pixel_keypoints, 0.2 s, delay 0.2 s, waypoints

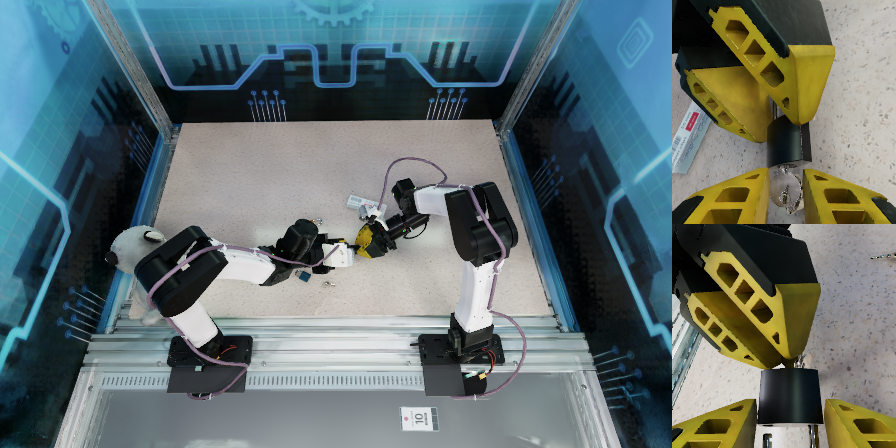R 66 63 991, -83 49 25, -11 -59 80, 31. L 22 71 983, 75 -5 66, 7 100 0, 16. Camera 946, -1 -51 -86

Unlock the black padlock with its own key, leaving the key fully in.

R572513494532542526531533495 L480529519518544505517535513
